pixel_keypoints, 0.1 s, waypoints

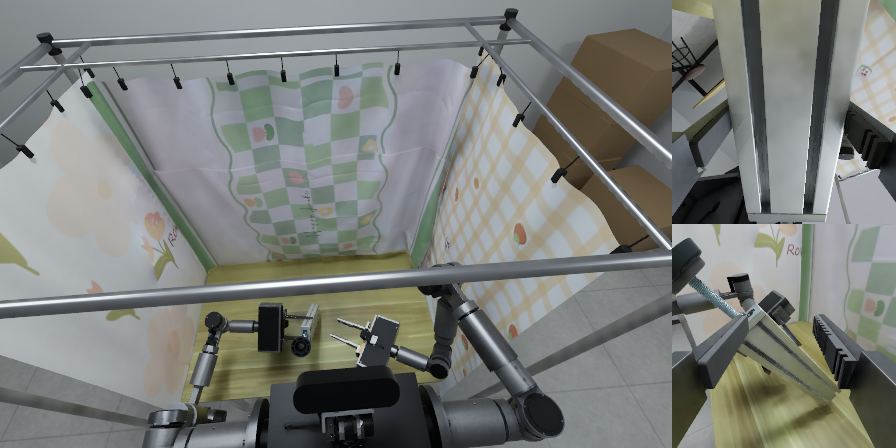R 7 327 948, -90 -24 37, 42 -71 57, 45. L -94 362 1057, 100 1 -3, 1 -100 2, 61. Camera 1294, -2 -62 -79

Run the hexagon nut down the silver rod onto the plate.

R538678500497672497507640503 L432653502465645496467656518
